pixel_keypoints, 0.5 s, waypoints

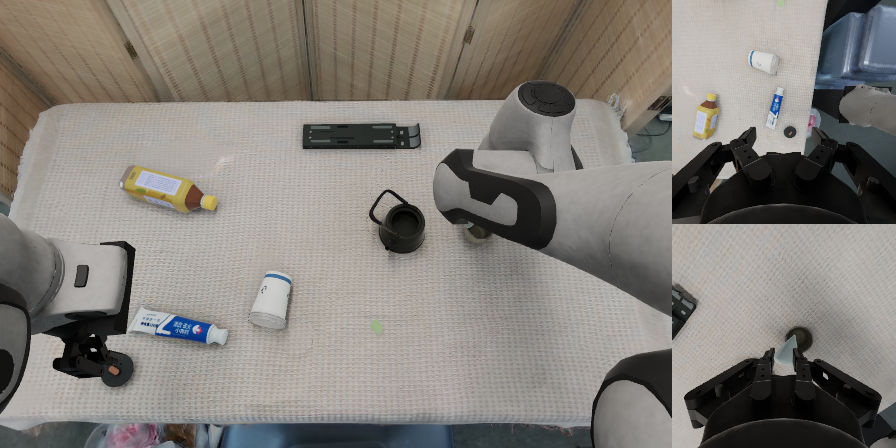R 266 -31 830, 2 39 92, 70 66 -29, 28. L -286 126 558, 2 40 92, 8 91 -40, 85. Camera 855, -2 -39 -92

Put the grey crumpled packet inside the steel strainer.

R674446507648482501656493511
